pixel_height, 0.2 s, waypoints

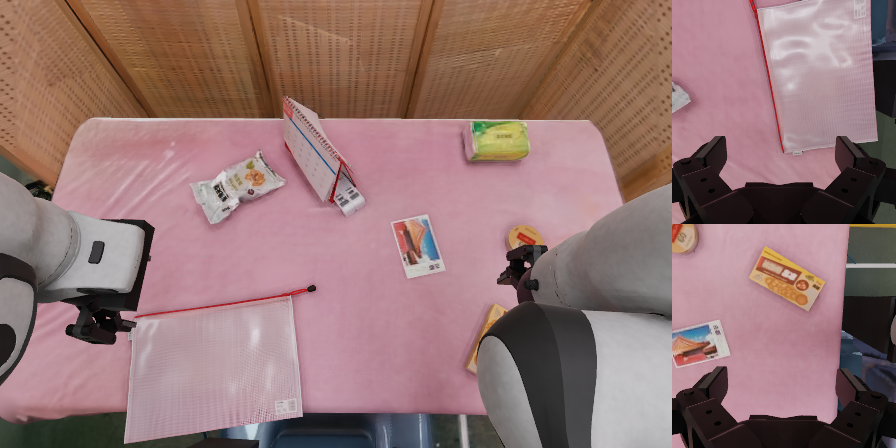R 231 524 77, 0 100 -1, -5 -1 -100, 85. L -280 517 109, 0 100 1, -4 1 -100, 85. Camera 835, -1 93 37, 100 1 0

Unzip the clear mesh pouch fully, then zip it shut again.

R506314308500500500460 L137290314500500500460
